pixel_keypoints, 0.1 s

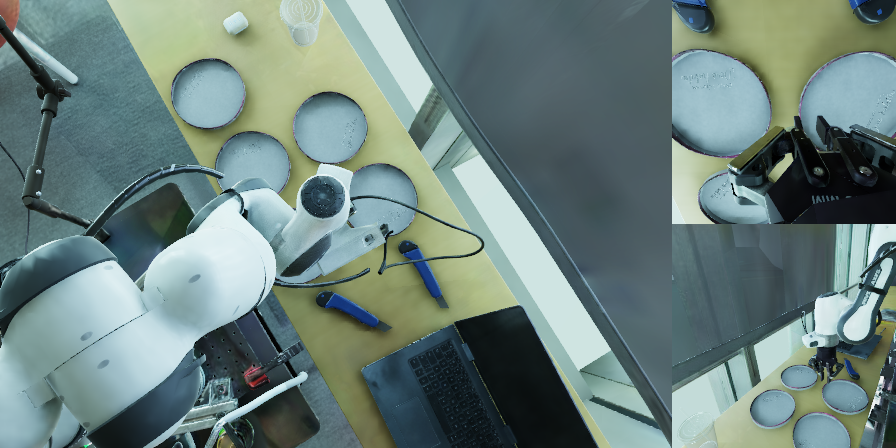R -21 3 1139, 0 14 99, -87 50 -7, 26. Camera 1185, 0 -14 -99

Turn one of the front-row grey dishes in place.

R490490505501493505481511504
